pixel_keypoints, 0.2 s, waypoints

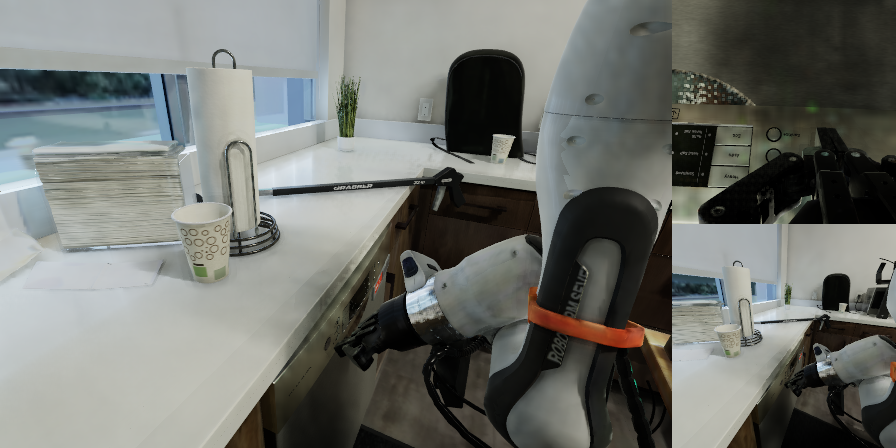R 12 207 543, -64 50 58, -46 36 -81, 0. Camera 309, 3 -91 -40

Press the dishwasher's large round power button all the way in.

R550645512502672513495687506
